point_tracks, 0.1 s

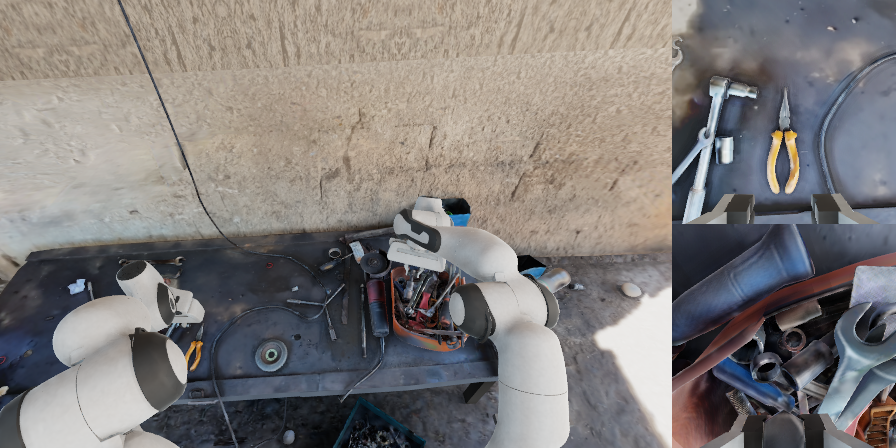R 275 177 1218, -13 94 32, 95 21 -23, 17. L -488 304 1033, 3 68 73, 100 -2 -2, 29. Camera 1133, -3 -68 -73
0: (419.6, 242.5, 1.180)
1: (407.5, 272.0, 1.222)
2: (417.9, 274.6, 1.214)
10: (159.3, 303.7, 0.945)
11: (183.6, 323.6, 1.032)
12: (167.6, 323.9, 1.034)

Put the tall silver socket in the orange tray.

0: (420.0, 242.0, 1.176)
1: (410.3, 272.3, 1.217)
2: (416.0, 273.7, 1.212)
10: (159.3, 303.7, 0.945)
11: (183.6, 323.6, 1.033)
12: (167.6, 323.9, 1.034)
